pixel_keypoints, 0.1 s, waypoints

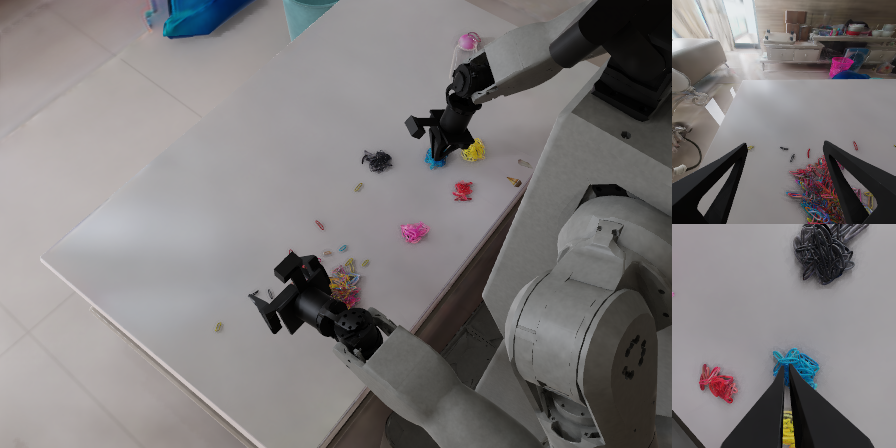R 226 -152 1483, -24 64 73, -29 -77 58, 5. L -111 99 1170, -69 -35 63, 66 -65 37, 89. Camera 1209, 0 -52 -85

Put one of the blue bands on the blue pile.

R620336501602402502599393499 L483626501457553500416614502
